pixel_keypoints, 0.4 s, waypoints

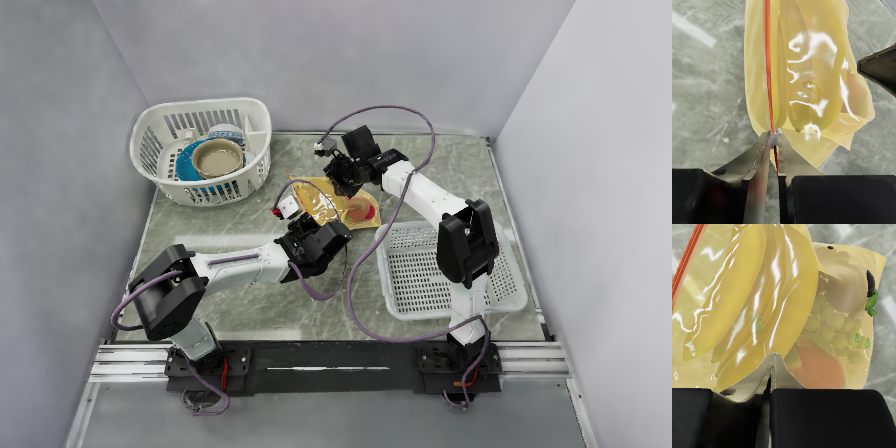R 2 -90 998, -56 6 83, 55 -72 43, 0. L -51 11 953, -14 -52 85, 79 -57 -22, 8. Camera 962, 1 -51 -86

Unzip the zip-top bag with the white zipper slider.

R527444509499461507504450510 L478525519478484518473490516
